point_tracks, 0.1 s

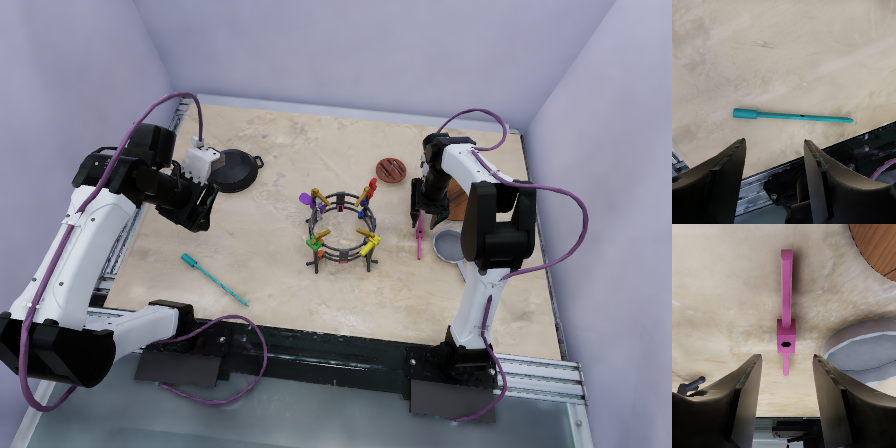R 232 -5 936, -2 49 87, 99 11 -4, 41. L -295 -13 748, 20 12 97, 86 46 -23, 48. Camera 864, 2 -47 -88
0: (435.5, 197.1, 0.831)
1: (411.8, 221.0, 0.937)
2: (434.8, 223.5, 0.934)
10: (158.1, 208.6, 0.632)
11: (209.5, 225.1, 0.741)
12: (184.9, 210.5, 0.756)

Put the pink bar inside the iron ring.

0: (433.9, 201.2, 0.843)
1: (410.8, 224.1, 0.949)
2: (433.9, 226.7, 0.946)
10: (158.1, 208.6, 0.632)
11: (209.5, 225.0, 0.741)
12: (185.1, 210.6, 0.756)
